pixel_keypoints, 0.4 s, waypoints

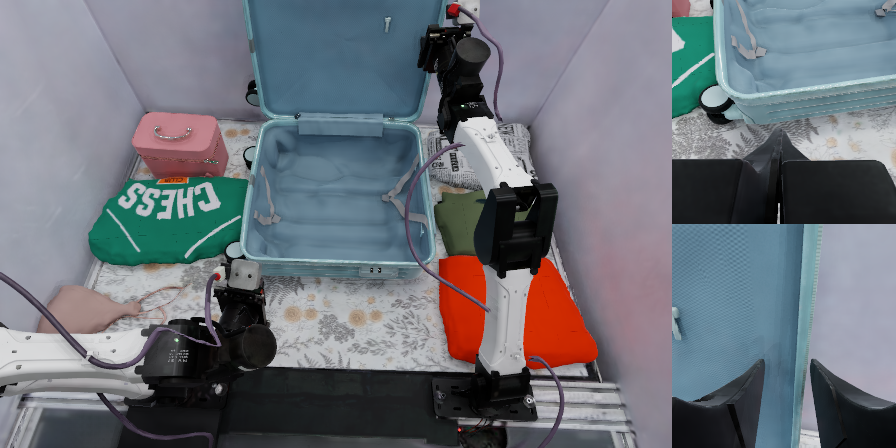R 211 -406 830, -11 -92 38, 99 -10 7, 39. L -144 110 716, 16 -69 70, 99 15 -7, 0. Camera 847, 1 -51 -86

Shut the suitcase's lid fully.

R612283494595219494604217491 L403673500429588500419585500
